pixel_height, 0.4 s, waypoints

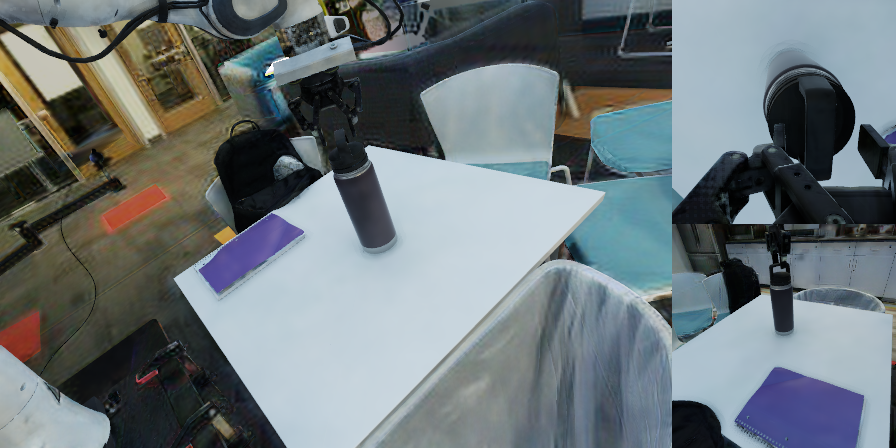R -100 287 766, -3 100 -2, -100 -3 -4, 57. Camera 563, -19 52 83, 94 34 0

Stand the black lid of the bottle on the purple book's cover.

R341140268502501498499
